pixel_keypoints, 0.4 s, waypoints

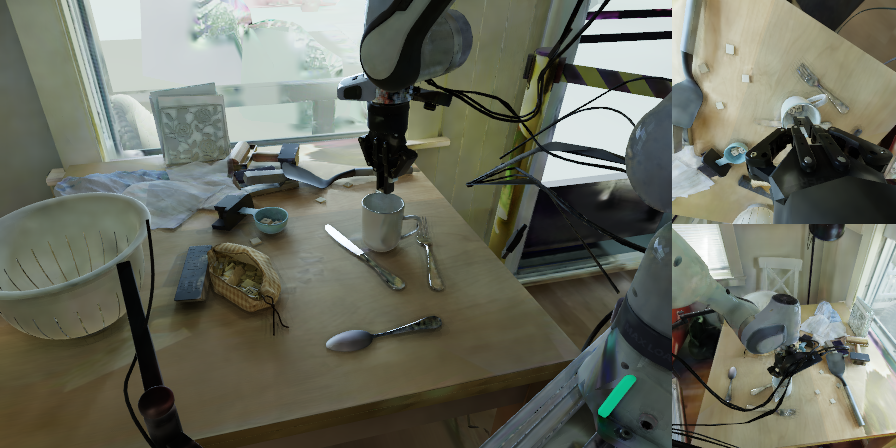R 95 -75 904, 2 85 53, 62 40 -67, 17. Camera 558, 0 -84 -54

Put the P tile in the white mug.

R551383505545467499551473512
